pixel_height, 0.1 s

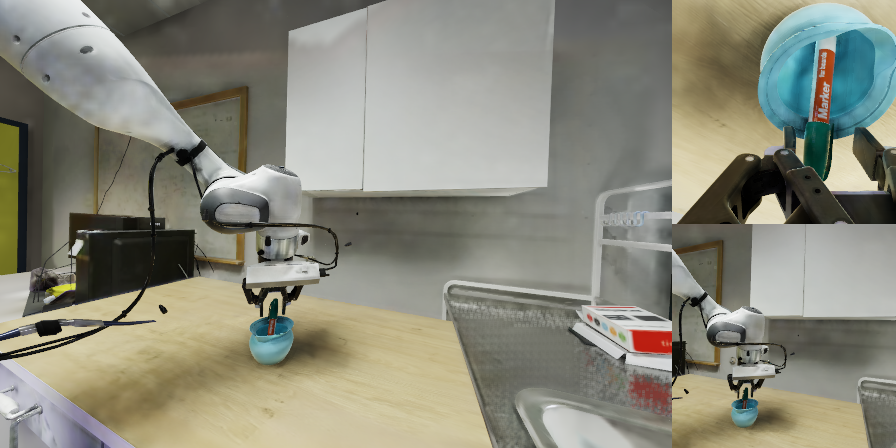R -150 225 534, -12 93 34, -94 0 -33, 48. Camera 325, 0 1 100, 100 -3 0

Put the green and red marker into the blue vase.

R273305115500500500540
